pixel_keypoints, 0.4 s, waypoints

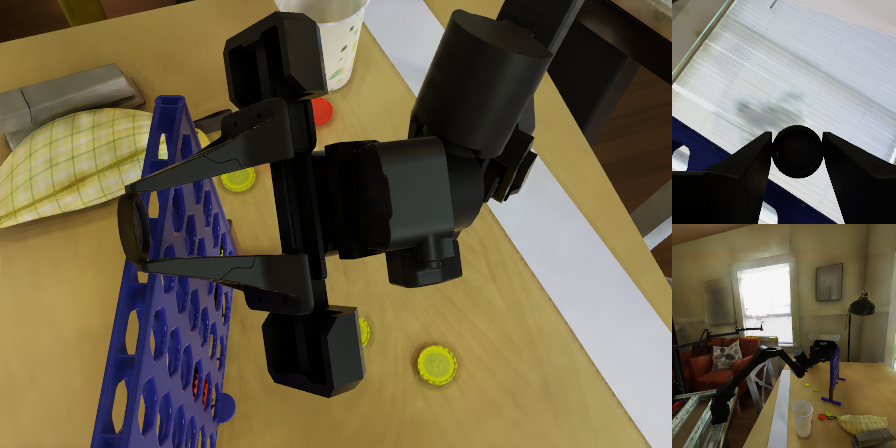R -80 1 294, -79 13 -60, -13 -99 -4, 29. Camera 532, 0 -46 -89

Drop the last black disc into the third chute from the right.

R523471514331585516317444518
